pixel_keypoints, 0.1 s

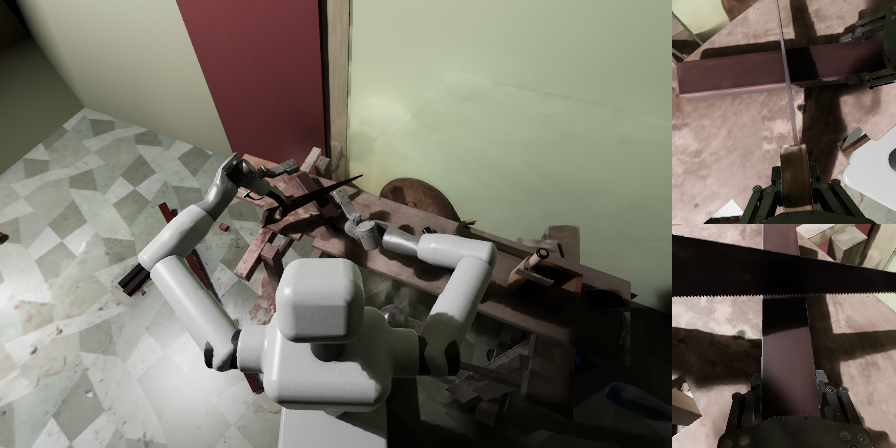R -8 -30 1315, -44 -26 86, 83 -48 28, 49. L -174 -82 1255, 43 25 87, 52 72 -46, 24. Camera 1145, -1 -52 -85

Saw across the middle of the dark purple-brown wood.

R513501500495491505500486495 L444440512463461516461456507
